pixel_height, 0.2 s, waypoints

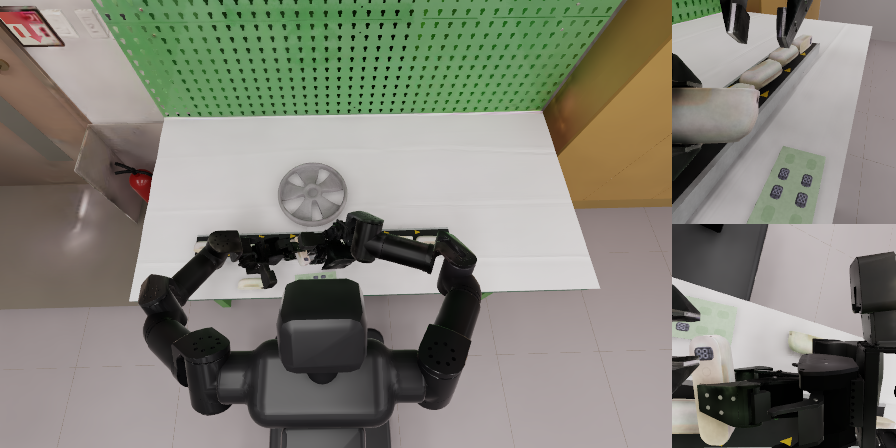R -69 1226 413, -50 86 -10, -24 -3 97, 24. L -123 1288 458, 79 58 22, -52 81 -25, 38. Camera 1427, 1 92 40, 100 -1 0

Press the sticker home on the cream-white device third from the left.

R313258201500500500501 L294250135483476511462
